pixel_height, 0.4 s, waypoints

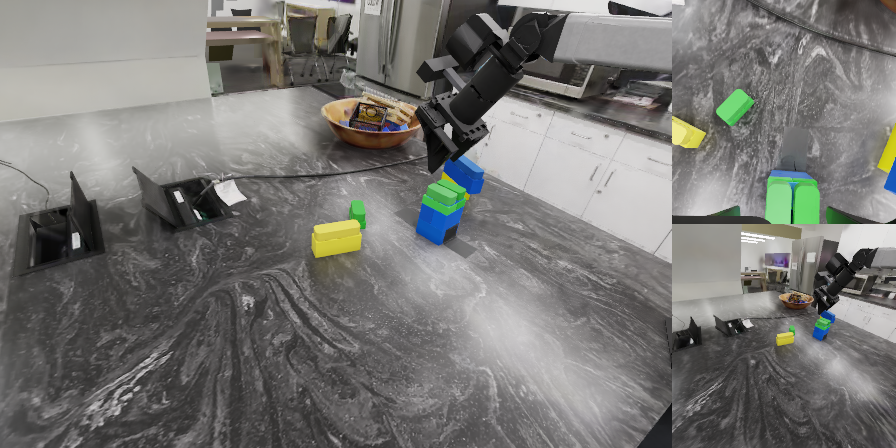R 225 283 624, -36 84 40, 72 -2 69, 74. Camera 454, 3 58 82, 100 -5 0

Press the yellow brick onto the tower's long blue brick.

R409178147504443508500
